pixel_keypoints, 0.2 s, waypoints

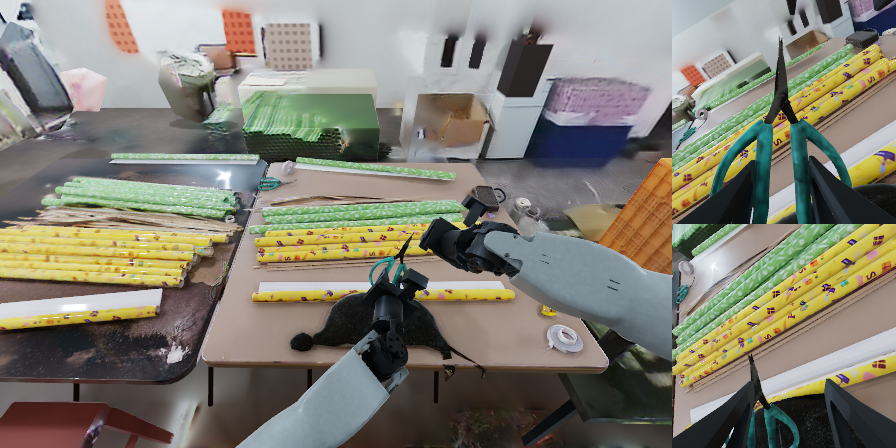R 222 42 678, -11 2 99, 86 51 8, 53. L 131 123 706, 22 -53 82, 86 50 9, 39. Base. Camera 694, -1 -76 -65

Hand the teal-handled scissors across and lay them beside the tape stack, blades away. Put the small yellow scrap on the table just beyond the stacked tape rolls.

R616536509577521507601543507 L552638500565586500546571501 B500500501
